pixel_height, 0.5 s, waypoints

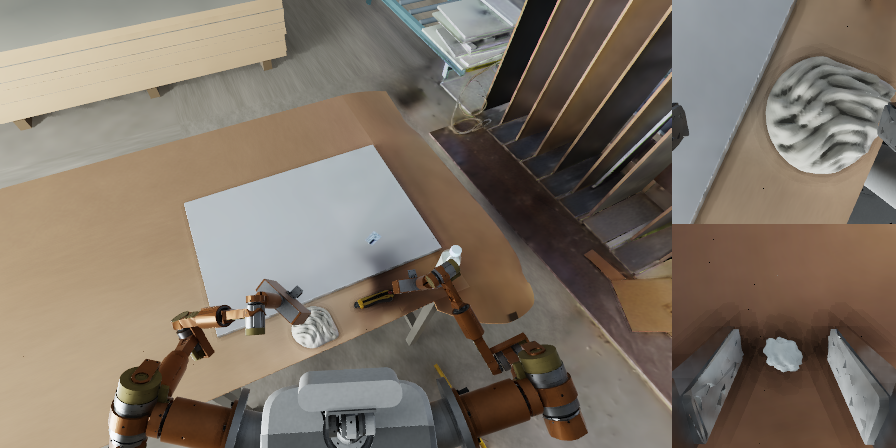R 279 1291 574, -5 94 35, 99 0 14, 36. L -120 1147 451, 29 90 32, 74 0 -67, 84. Camera 1307, 0 83 55, 100 0 0

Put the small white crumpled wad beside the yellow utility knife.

R415282103500500500501 L298303160500500500501
